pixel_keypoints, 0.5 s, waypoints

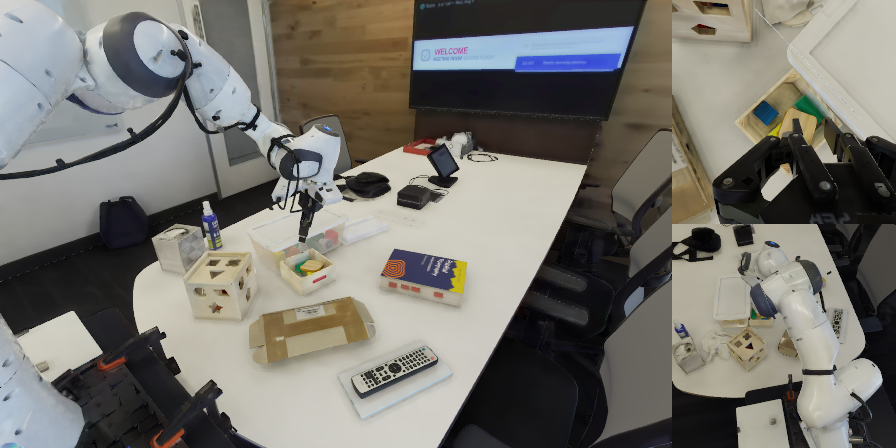R -101 36 1012, -24 79 56, 10 -56 82, 30. Camera 648, -3 -89 -45

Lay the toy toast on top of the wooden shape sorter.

R467478485472541475464511507
